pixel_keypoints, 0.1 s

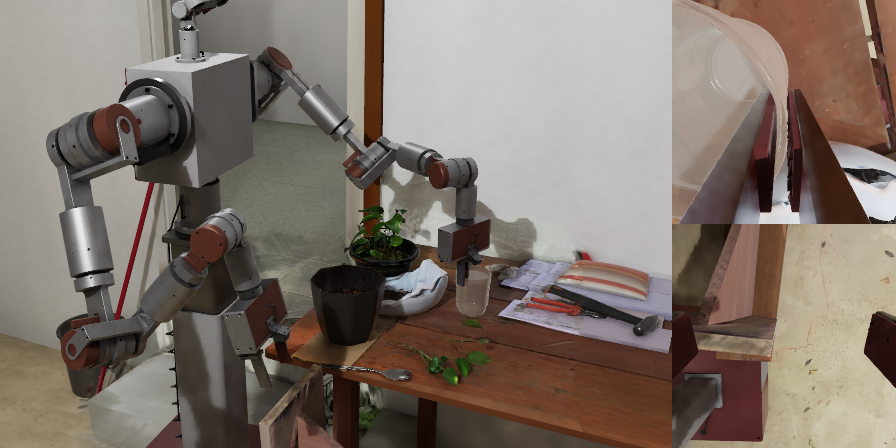R -118 278 1507, 26 93 27, -34 35 -87, 84. L 327 145 2024, 2 93 36, -77 24 -59, 4. Camera 940, 0 -94 -34

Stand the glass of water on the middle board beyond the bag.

R421632500450695500428736500 L629518501623584502628581499
